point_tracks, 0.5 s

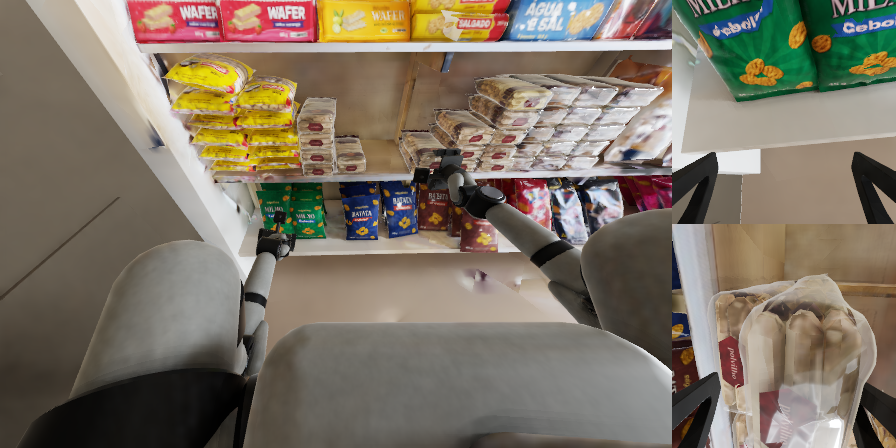R 330 -204 680, -13 -56 82, -3 -82 -57, 81. L -231 56 813, -15 -6 99, 97 18 16, 89. Base. Camera 415, 0 -70 -72
0: (454.8, 177.0, 0.583)
1: (429.6, 178.0, 0.709)
2: (436.9, 148.5, 0.652)
10: (274.7, 242.4, 0.694)
11: (292.7, 240.1, 0.822)
12: (265.3, 235.6, 0.804)
base: (0.000, 0.000, 0.000)

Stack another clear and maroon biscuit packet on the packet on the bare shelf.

0: (451.2, 179.9, 0.599)
1: (428.3, 172.0, 0.714)
2: (437.1, 148.0, 0.652)
10: (274.7, 242.4, 0.695)
11: (292.7, 240.1, 0.822)
12: (265.3, 235.6, 0.804)
